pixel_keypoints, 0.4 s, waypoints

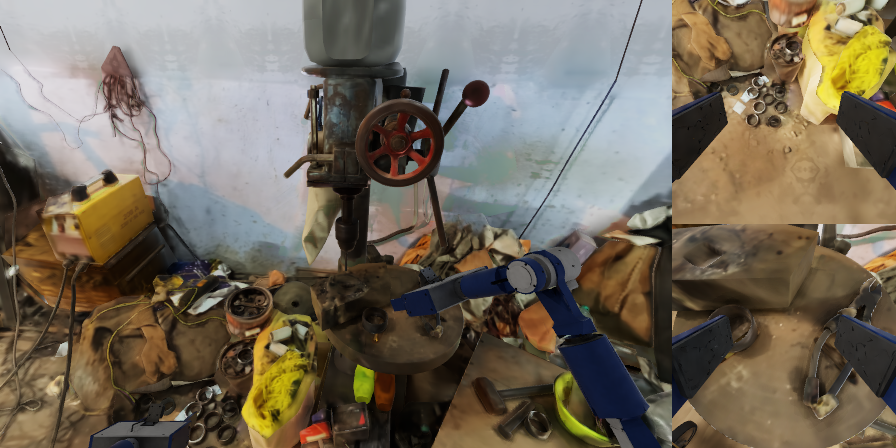R 174 171 733, -33 32 89, 89 -22 40, 82. L -387 465 762, -1 26 96, 100 0 1, 86. Base. Camera 583, 0 -88 -47

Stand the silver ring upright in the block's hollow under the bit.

R590610489544633493578613487 L310819500361790500317790500 B500500500
